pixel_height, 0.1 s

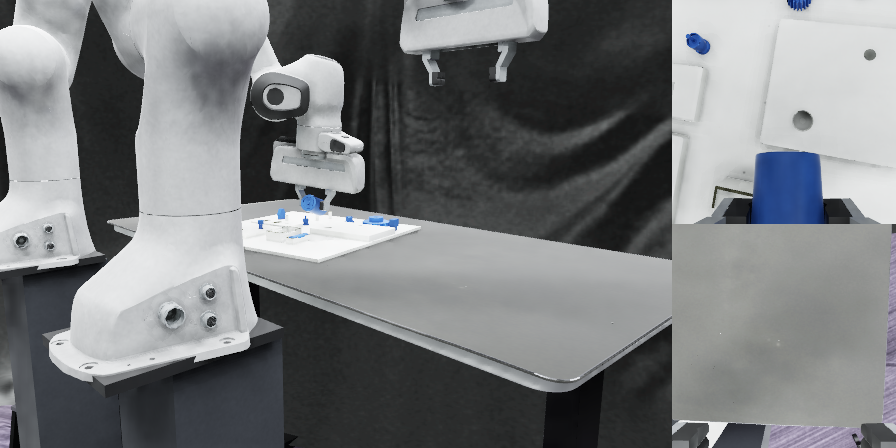R 172 -64 750, 1 100 0, 70 0 -71, 78. L -44 157 1117, -7 99 8, 89 10 -44, 33. Camera 235, 0 18 98, 100 0 0

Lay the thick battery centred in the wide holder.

R466075300 L298200086521509494467
